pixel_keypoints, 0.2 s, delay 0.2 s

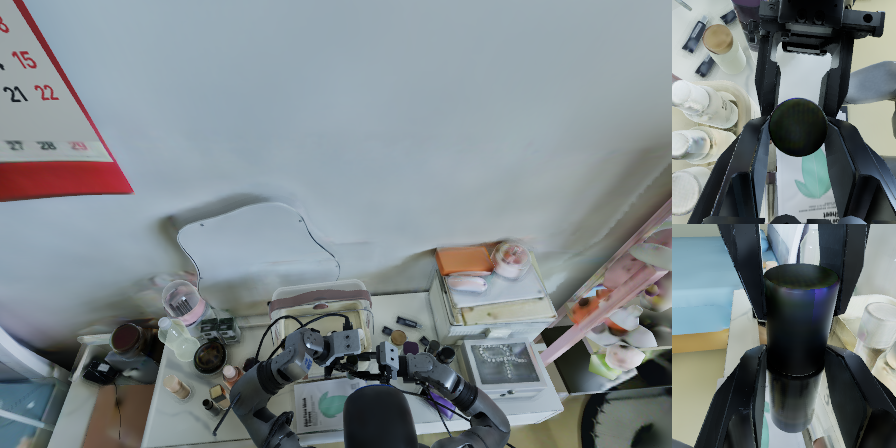R 43 349 867, -99 7 15, 5 -76 65, 30. L 37 326 840, 65 46 60, 6 76 -65, 29. Camera 1107, -1 -65 -76

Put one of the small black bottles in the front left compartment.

R567711500517718511518705488 L481685499516723494514685504
